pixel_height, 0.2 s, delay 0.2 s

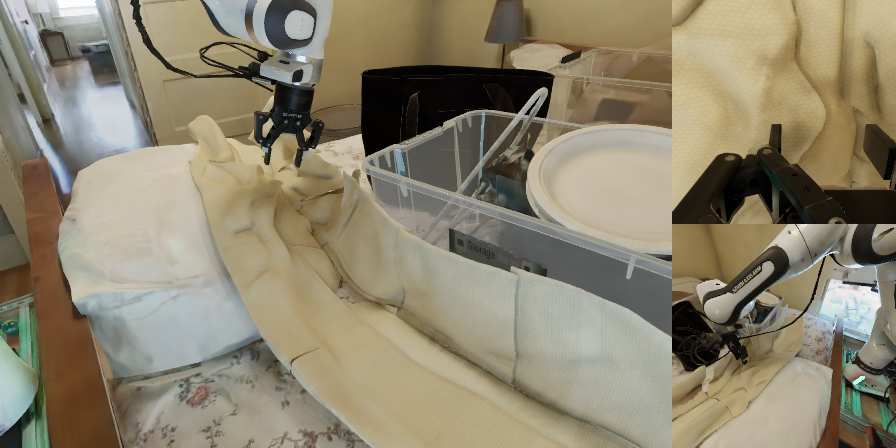R -125 366 873, -25 96 -9, 91 27 33, 62. Camera 546, -2 51 86, 100 4 0

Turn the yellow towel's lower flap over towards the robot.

R281164175501502497501
